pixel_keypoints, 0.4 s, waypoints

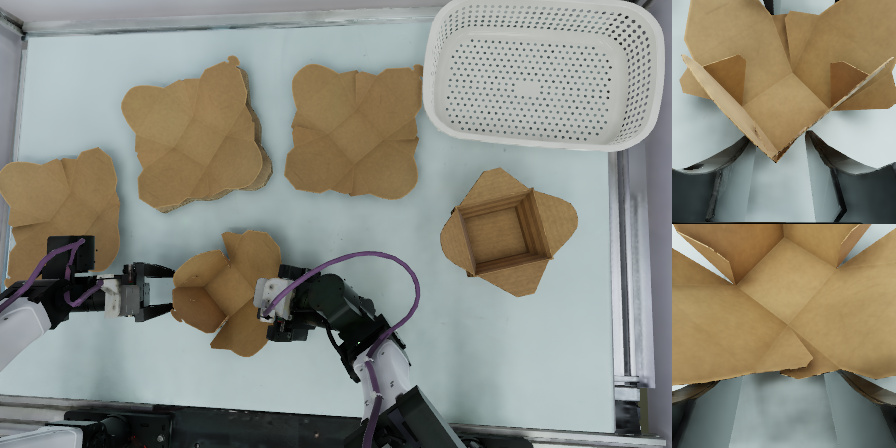R -104 132 863, -86 -8 51, 17 -98 14, 66. L -254 112 848, 99 -2 17, 4 99 -11, 41. Camera 872, -13 -10 -99

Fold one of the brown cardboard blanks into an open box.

R474623483411630476417577469 L283600500356620500357571500
